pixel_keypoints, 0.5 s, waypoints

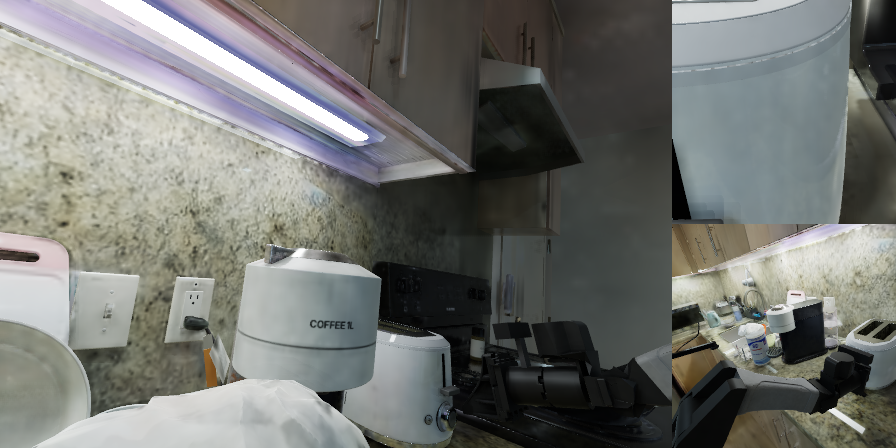R 241 338 591, -66 31 69, 75 19 63, 0. Camera 295, 11 -98 15

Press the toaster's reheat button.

R695795509622786508628783508
